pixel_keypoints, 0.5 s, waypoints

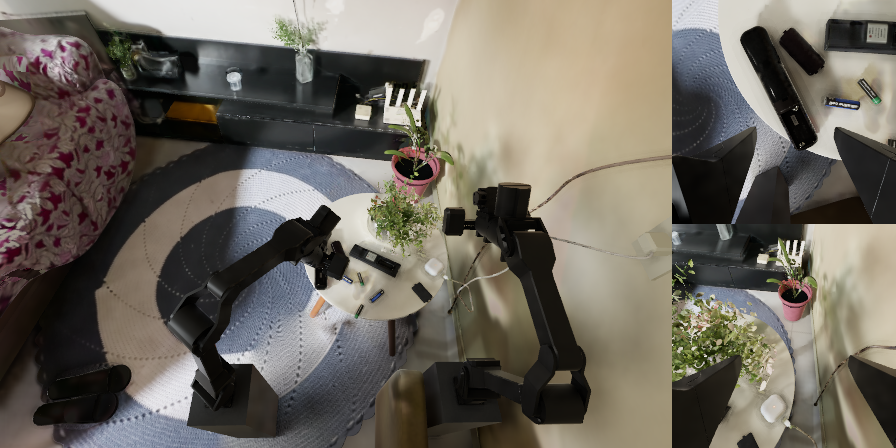R 336 -23 853, -1 -27 96, 100 1 1, 86. L -52 101 951, 12 28 95, 91 36 -22, 61. Camera 959, 2 -56 -83

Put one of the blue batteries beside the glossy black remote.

R658507500615486500657487500 L507554558522587540496563548
